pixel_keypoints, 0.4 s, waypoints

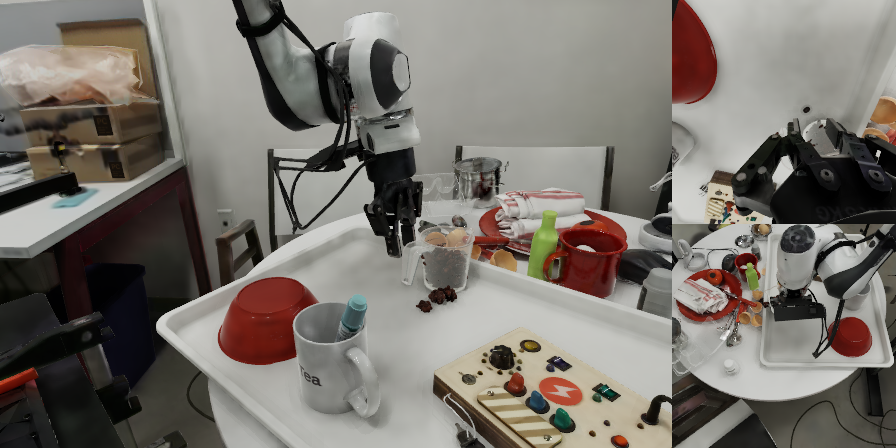R 107 35 735, 17 93 31, 64 -35 69, 36. Camera 396, -6 -92 -39

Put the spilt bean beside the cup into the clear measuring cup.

R555423501555542496575521502
